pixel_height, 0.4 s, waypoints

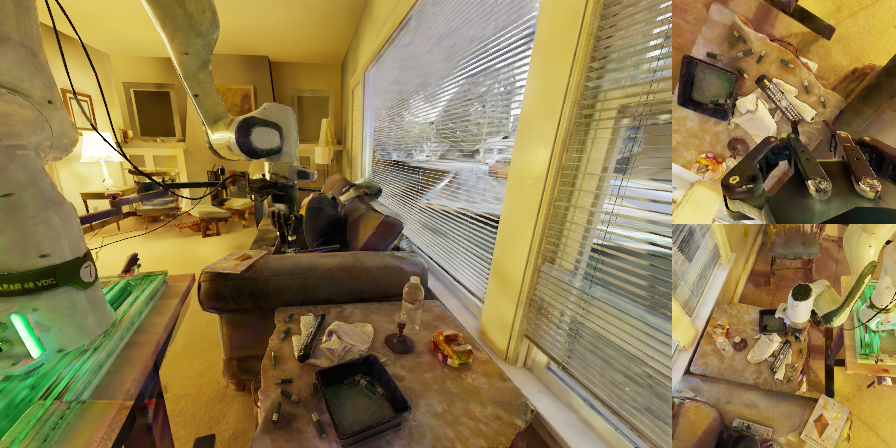R -129 256 675, 3 100 -1, -67 3 74, 34. Camera 587, 1 28 96, 100 -2 0

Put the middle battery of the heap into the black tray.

R287293159500472502499
